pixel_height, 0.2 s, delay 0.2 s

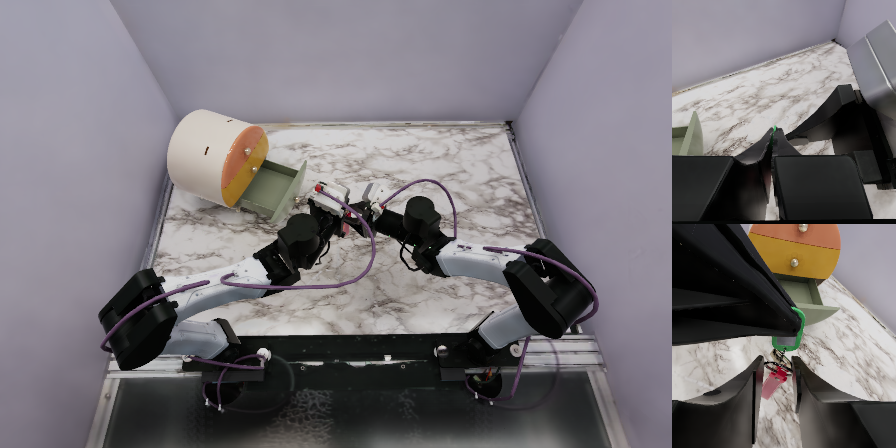R 29 763 471, -89 6 45, 43 -20 88, 29. L 19 703 465, 48 2 88, 88 1 -48, 2. Camera 954, 0 87 50, 100 0 0

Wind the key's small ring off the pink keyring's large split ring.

R348213190532499484490 L344200251500499500498
